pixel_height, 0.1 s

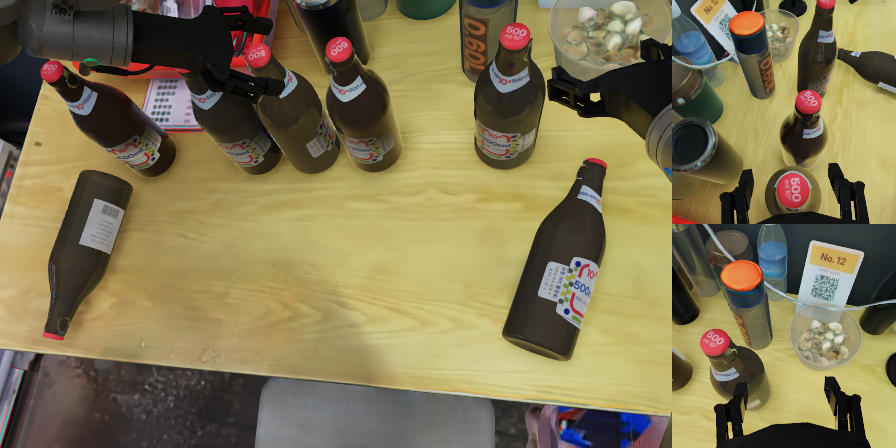R 136 483 304, -16 59 79, 98 0 20, 72. L -186 480 363, 76 63 16, 20 1 -98, 72. Camera 704, -22 92 33, 97 23 0

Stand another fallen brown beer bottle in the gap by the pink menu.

L258048240500500500501
